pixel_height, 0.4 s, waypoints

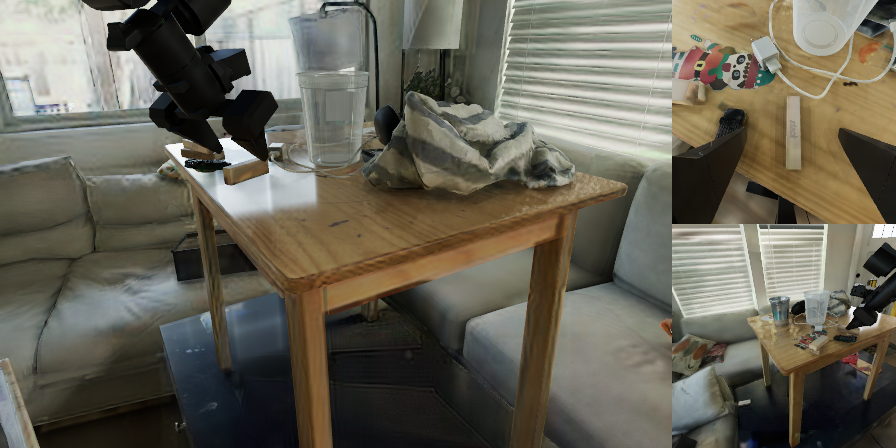R -139 137 594, 33 82 47, 83 -1 -56, 86. Camera 182, -1 39 92, 100 1 0

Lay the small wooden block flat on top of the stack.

R226151048462461486501
